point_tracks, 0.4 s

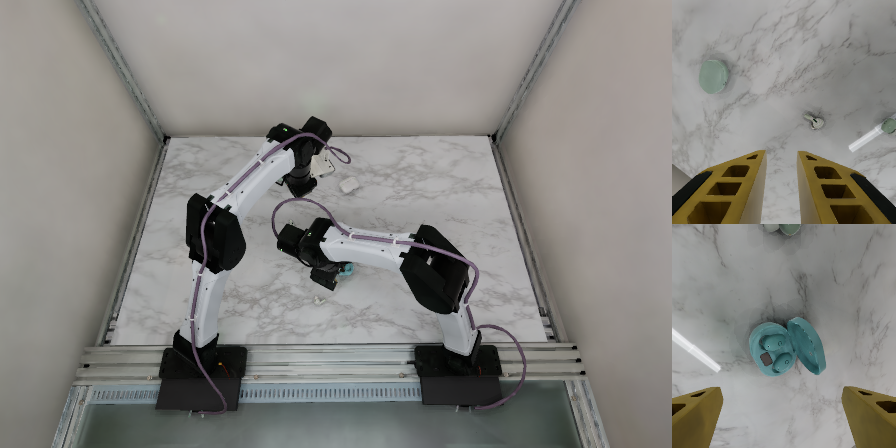R 9 103 961, 23 19 95, 43 -90 8, 81. L -104 -98 987, -12 24 96, 54 83 -15, 20. Camera 951, 1 -51 -86
0: (327.8, 258.5, 0.846)
1: (331.0, 280.9, 0.957)
2: (347.7, 245.8, 0.965)
10: (298.0, 170.1, 0.871)
11: (301.2, 193.5, 0.984)
12: (293.3, 181.2, 0.989)

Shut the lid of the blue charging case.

0: (337.2, 265.8, 0.839)
1: (337.4, 281.1, 0.959)
2: (345.8, 242.5, 0.959)
10: (298.0, 170.0, 0.871)
11: (301.1, 193.3, 0.984)
12: (293.4, 181.1, 0.989)
